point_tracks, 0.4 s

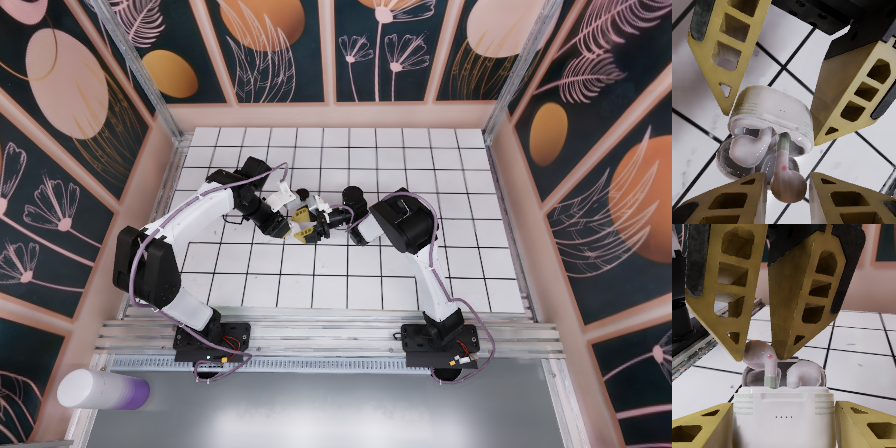R -114 11 970, -96 24 -11, -26 -82 51, 45. L -146 16 937, 46 44 77, 57 52 -64, 15. Camera 947, -2 -49 -87
0: (336.5, 217.9, 0.983)
1: (298.3, 237.4, 0.954)
2: (293.8, 218.7, 0.987)
10: (255.4, 208.9, 0.845)
11: (286.4, 233.0, 0.926)
12: (280.3, 226.3, 0.949)

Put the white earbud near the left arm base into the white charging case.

0: (336.0, 217.7, 0.982)
1: (297.4, 235.3, 0.956)
2: (293.7, 220.5, 0.981)
10: (256.4, 209.4, 0.844)
11: (288.3, 234.9, 0.921)
12: (280.4, 225.9, 0.951)
